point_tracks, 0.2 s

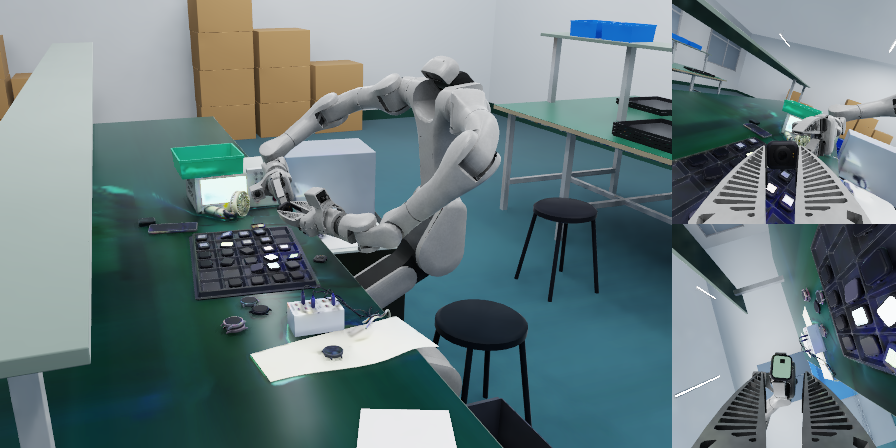R -153 -59 1980, 17 38 -91, 28 87 41, 50. L -137 -41 1912, -63 -18 75, 71 -52 47, 39. Camera 806, 0 -94 -34
0: (280.4, 190.6, 2.089)
1: (280.4, 193.6, 1.965)
2: (287.8, 214.4, 1.994)
10: (313.5, 217.0, 1.821)
11: (295.7, 204.5, 1.926)
12: (280.2, 215.1, 1.898)

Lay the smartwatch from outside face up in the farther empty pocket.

0: (282.3, 192.6, 2.097)
1: (278.8, 192.9, 1.972)
2: (288.5, 214.0, 1.996)
10: (315.7, 217.9, 1.823)
11: (296.8, 203.4, 1.923)
12: (284.2, 211.6, 1.902)
